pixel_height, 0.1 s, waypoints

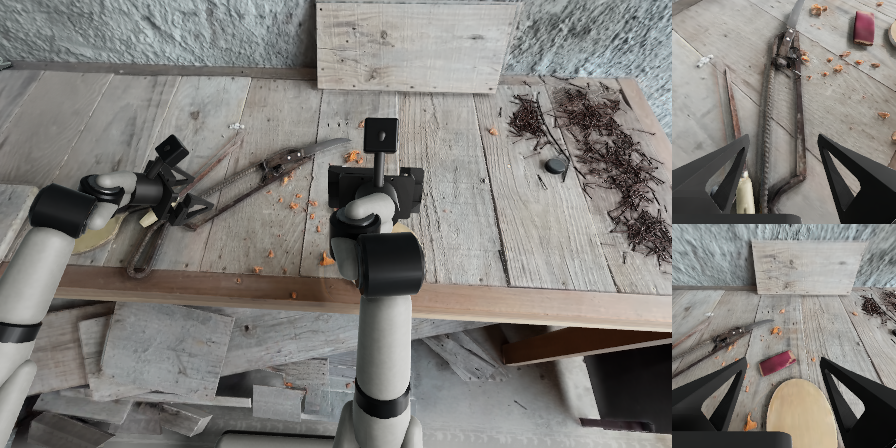R 51 436 335, 4 50 87, 100 0 -5, 89. L -295 565 389, 53 73 42, 62 0 -79, 83. Base. Camera 624, -2 88 48, 100 2 0

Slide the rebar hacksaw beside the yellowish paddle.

R373173188500500500499 L199193059500499500502 B500500500
